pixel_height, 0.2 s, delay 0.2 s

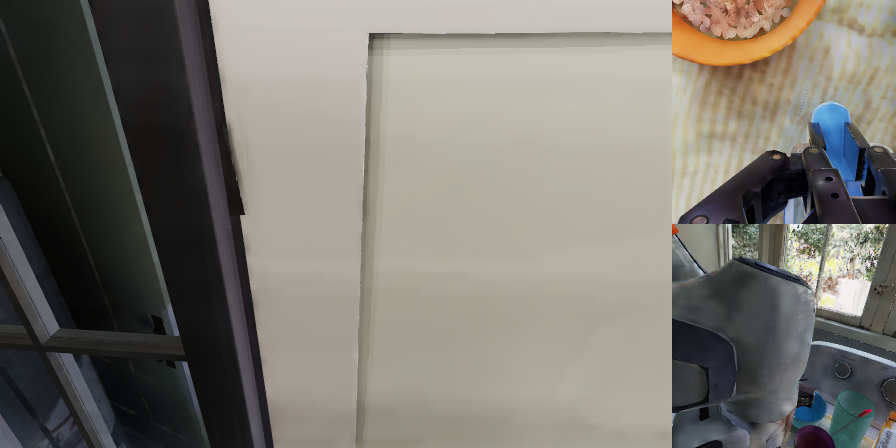R 761 957 1005, 0 100 4, 15 4 -99, 19. Camera 1011, 0 48 88, 100 0 0

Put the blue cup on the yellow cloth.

R547323055497501501521
